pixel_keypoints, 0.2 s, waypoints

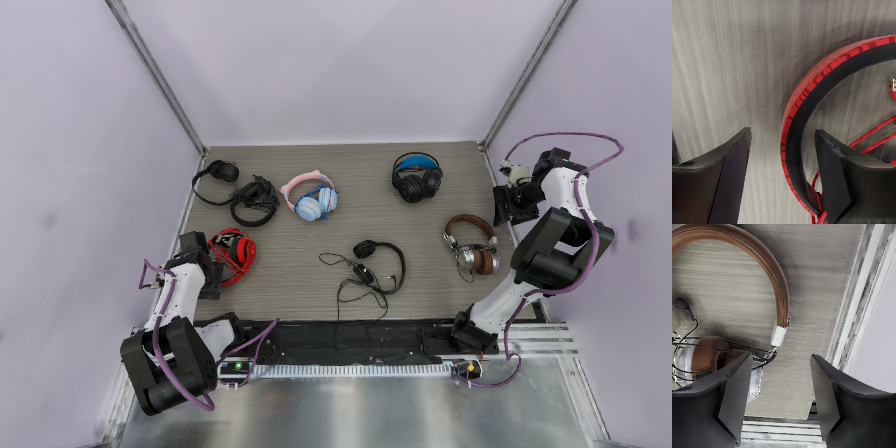R 505 -10 850, -1 26 97, 100 -8 3, 50. L -363 185 856, -38 38 84, -4 -92 40, 51. Camera 855, -2 -51 -86

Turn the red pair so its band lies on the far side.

R695476501657497501677494500 L381574508382571506380601513
